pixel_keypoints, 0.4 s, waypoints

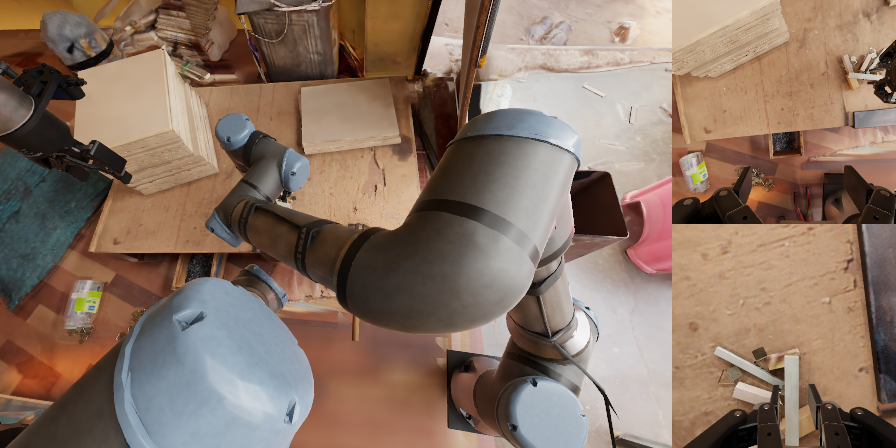R -176 -67 826, 7 38 92, -20 91 -35, 32. L -441 -87 539, 7 38 92, 99 8 -11, 88. Camera 767, -7 -37 -93

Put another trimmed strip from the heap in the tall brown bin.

R432440521445465512443473525 L211373501300436500250432501
